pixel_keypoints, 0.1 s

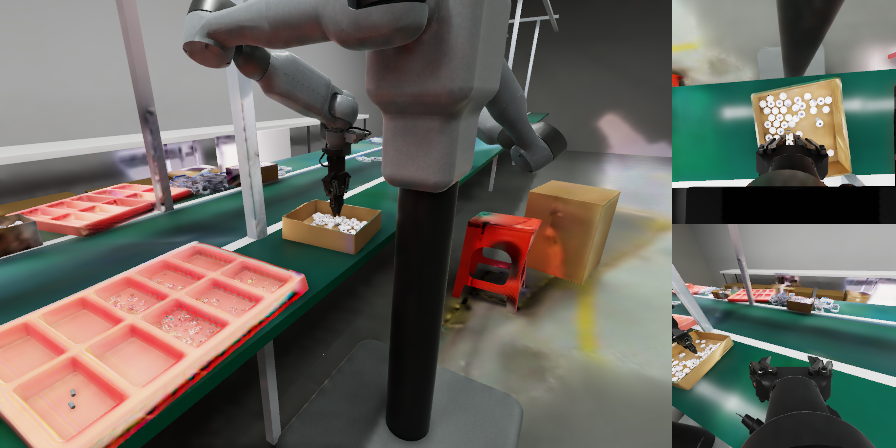R 197 -259 1295, -79 49 36, 21 -34 92, 89. L 2 -32 1007, 1 93 36, -59 29 -75, 18. Camera 379, -1 -93 -36

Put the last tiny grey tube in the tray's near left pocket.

L501425501496488498506482504
